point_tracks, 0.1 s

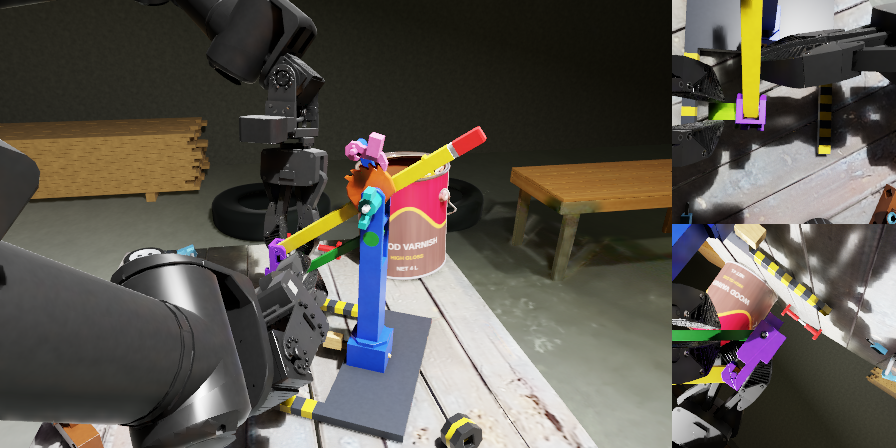R -35 59 657, 13 -28 95, -56 -81 -16, 10. L -65 54 718, -6 98 20, -96 -11 26, 17. Camera 467, 0 -91 -41
0: (289.9, 308.5, 0.543)
1: (315.7, 277.7, 0.660)
2: (302.7, 259.4, 0.655)
10: (294.2, 178.8, 0.694)
11: (278.8, 259.8, 0.722)
12: (303.0, 263.2, 0.713)

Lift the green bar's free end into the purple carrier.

0: (289.8, 308.3, 0.543)
1: (313.5, 274.5, 0.659)
2: (304.9, 262.5, 0.656)
10: (293.0, 179.7, 0.690)
11: (283.2, 261.8, 0.717)
12: (296.2, 263.6, 0.712)
